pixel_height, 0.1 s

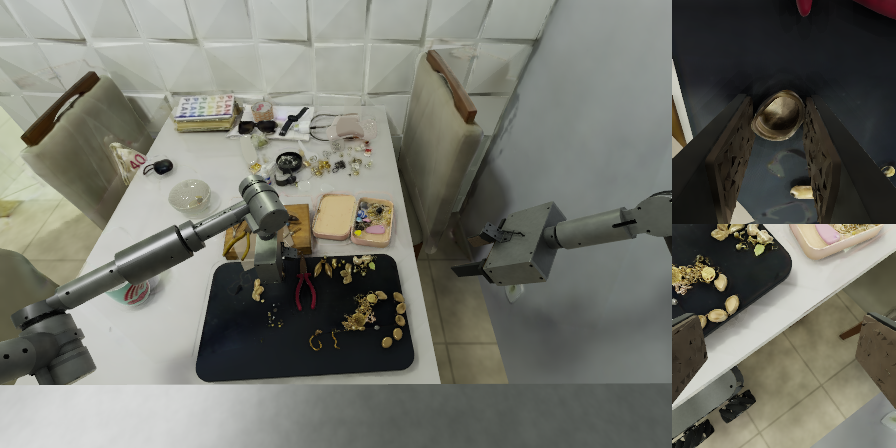R 266 550 355, -47 82 33, 57 0 82, 78. L -149 704 406, 0 100 0, 7 0 -100, 24. Base. Head 0 52. Camera 720, 0 78 62, 100 1 0

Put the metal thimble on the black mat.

R468255170500500500500 L278272016500500500497
